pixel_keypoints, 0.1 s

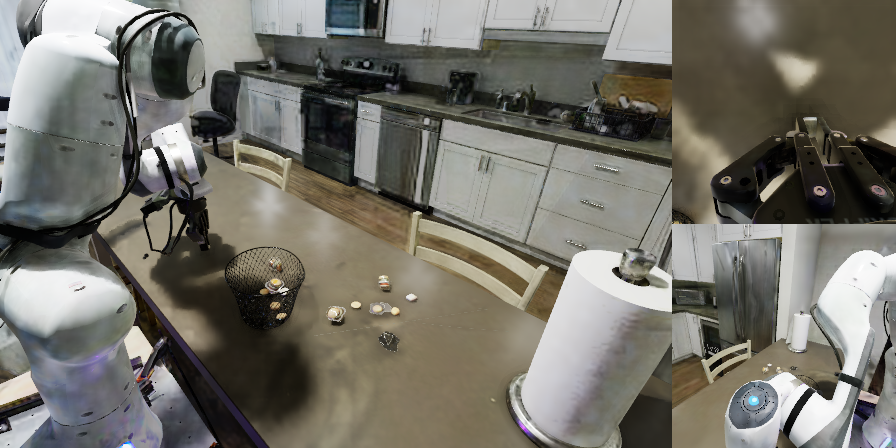R -377 59 1066, 10 87 48, -6 -48 87, 15. Camera 590, 4 -88 -47

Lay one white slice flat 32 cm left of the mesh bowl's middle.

R356476500367535504369528497
